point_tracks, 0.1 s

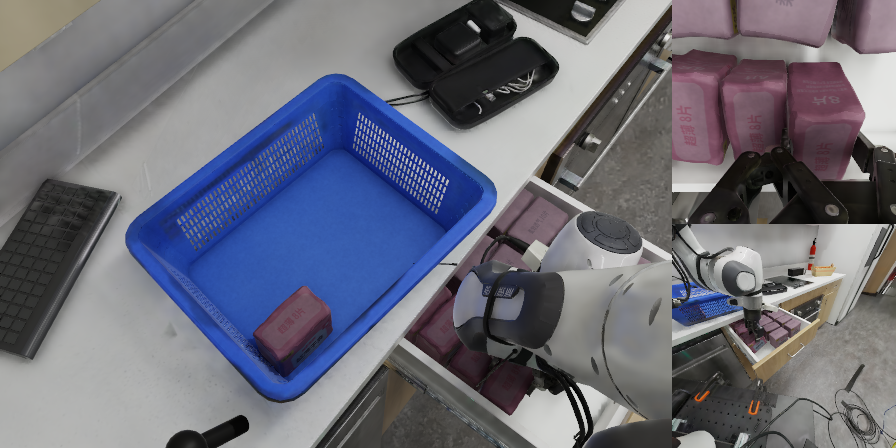R 261 221 919, -7 63 78, 78 52 -35, 52. Camera 851, -4 -50 -87
0: (539.8, 334.7, 0.825)
1: (492.1, 360.0, 0.931)
2: (535.1, 389.6, 0.906)

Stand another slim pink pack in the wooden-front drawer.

0: (531.6, 333.4, 0.830)
1: (497.7, 366.3, 0.929)
2: (516.5, 379.5, 0.918)
